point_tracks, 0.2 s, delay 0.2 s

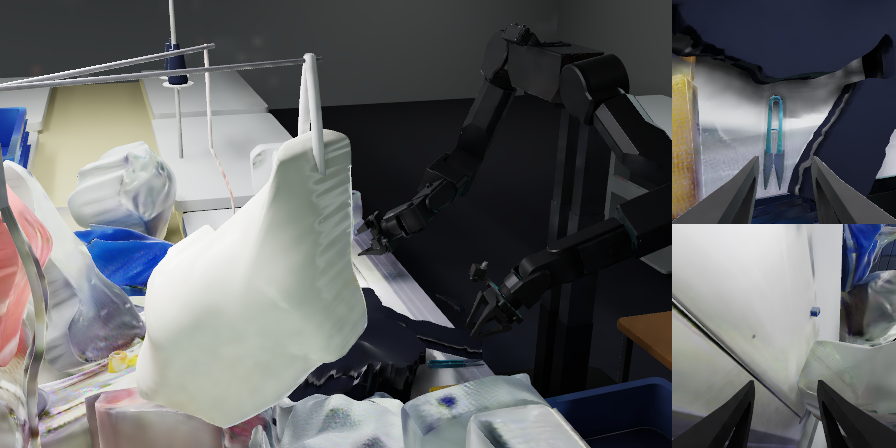R 56 54 2219, -82 41 39, -49 -86 -14, 49. L 280 214 1714, -71 68 18, -9 -34 94, 41. Camera 859, 0 -94 -34
0: (396.1, 225.7, 2.172)
1: (363.7, 255.6, 2.224)
2: (350.8, 233.2, 2.214)
10: (518.4, 289.9, 1.692)
11: (470.5, 322.6, 1.742)
12: (477.8, 336.3, 1.685)

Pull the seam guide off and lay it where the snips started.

0: (396.3, 225.9, 2.167)
1: (364.0, 256.3, 2.218)
2: (350.8, 233.7, 2.209)
10: (518.4, 289.9, 1.692)
11: (470.5, 322.5, 1.743)
12: (477.9, 336.4, 1.685)
